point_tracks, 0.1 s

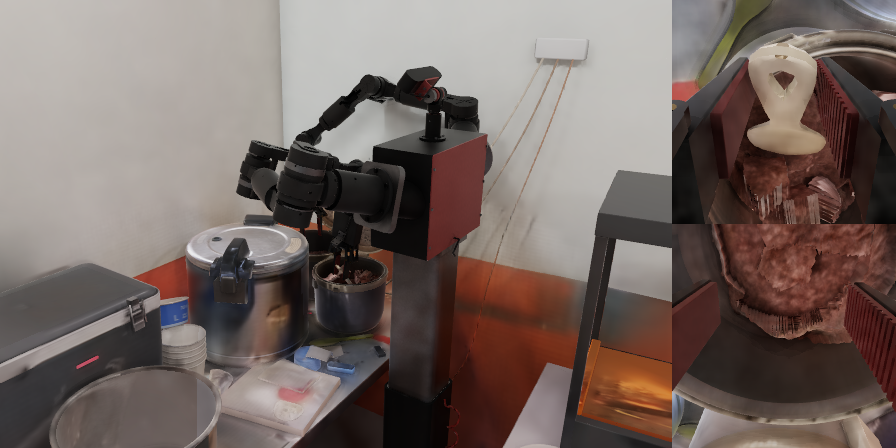R -91 43 2275, 8 96 28, 86 -21 46, 64. L 15 156 1936, -13 89 45, -73 -39 56, 32. Camera 1045, 0 -94 -34
0: (309.0, 204.9, 2.240)
1: (302.0, 237.9, 2.255)
2: (321.6, 233.1, 2.294)
10: (345.6, 239.9, 1.882)
11: (334.6, 269.0, 1.950)
12: (346.6, 276.0, 1.921)

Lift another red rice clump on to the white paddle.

0: (310.0, 207.8, 2.246)
1: (302.3, 240.6, 2.263)
2: (322.3, 235.9, 2.301)
10: (344.8, 238.9, 1.879)
11: (337.6, 270.3, 1.938)
12: (342.3, 273.0, 1.927)
